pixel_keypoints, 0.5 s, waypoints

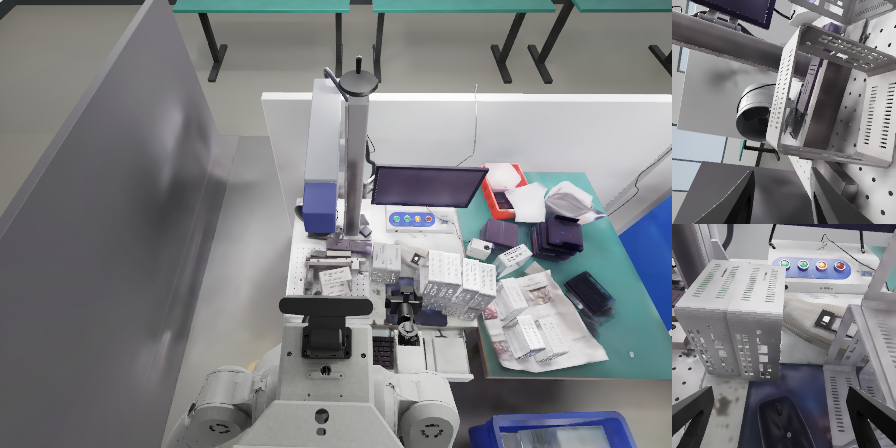R 257 261 1357, 6 -55 83, 100 2 -6, 89. L -63 279 1347, 29 -70 65, 26 72 65, 39. Camera 1431, -1 -55 -84

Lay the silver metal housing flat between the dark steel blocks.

R570634499 L476646514491610503490601505
